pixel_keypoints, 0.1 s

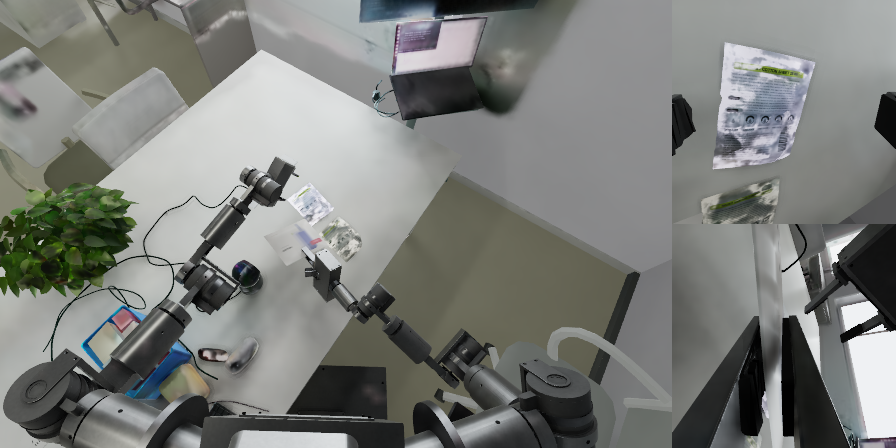R -104 95 1284, -59 -59 55, 9 -72 -68, 7. L -175 -137 1388, 28 2 96, 50 -86 -13, 96. Camera 1321, 1 -44 -90

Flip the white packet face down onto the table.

R493578487471545480473539488 L438442532461412510450457535
